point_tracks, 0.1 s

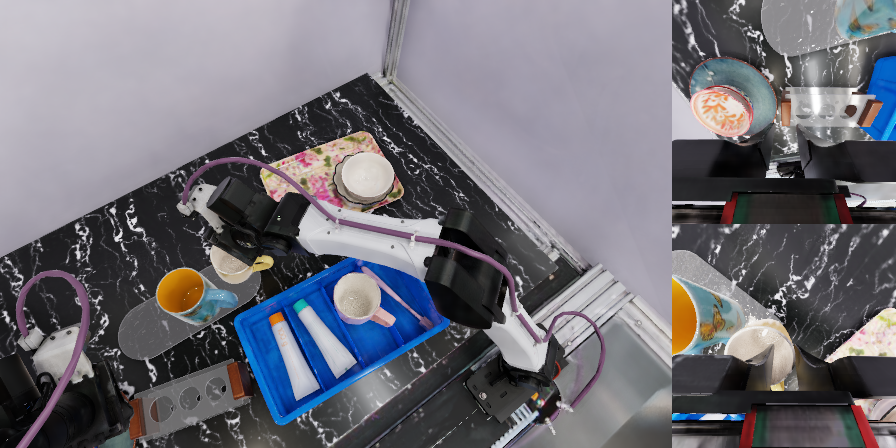R -190 43 725, -62 12 77, 35 -84 41, 31. L -339 289 553, -13 11 99, 93 -32 16, 37. Camera 757, 0 -42 -91
0: (270.0, 240.5, 0.632)
1: (235.0, 257.0, 0.714)
2: (246.6, 234.6, 0.735)
10: (64.9, 454.0, 0.435)
11: (131.9, 406.4, 0.557)
12: (93.4, 421.5, 0.548)

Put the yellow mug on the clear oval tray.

0: (266.7, 232.8, 0.605)
1: (227.5, 248.5, 0.684)
2: (240.0, 225.2, 0.705)
10: (77.2, 452.7, 0.454)
11: (139.1, 406.9, 0.576)
12: (102.6, 421.0, 0.568)
